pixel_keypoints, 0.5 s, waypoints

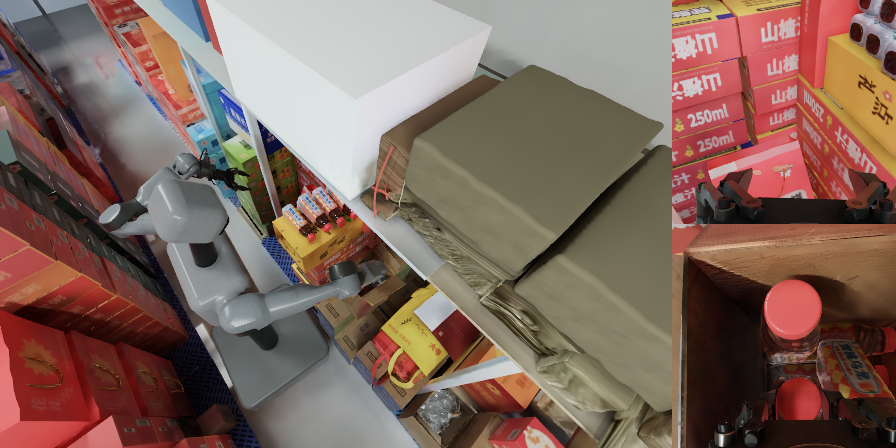R 125 325 1616, -16 40 90, 84 -43 33, 38. L -424 -203 1510, 80 17 57, 21 81 -54, 89. Camera 1795, 0 -55 -84

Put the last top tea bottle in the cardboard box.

R529584501518597500529587503
